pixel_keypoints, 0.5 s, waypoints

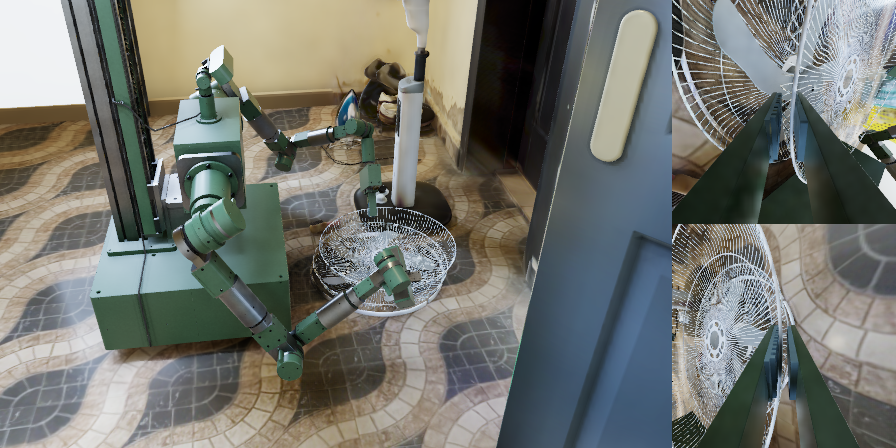R 203 182 1794, 31 35 89, 19 89 -41, 7. L 123 -39 2124, 7 99 -8, 14 -9 -99, 10. Camera 1311, 0 -83 -56

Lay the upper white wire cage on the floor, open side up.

R586641401594652405596662407 L556467423559524425557525421
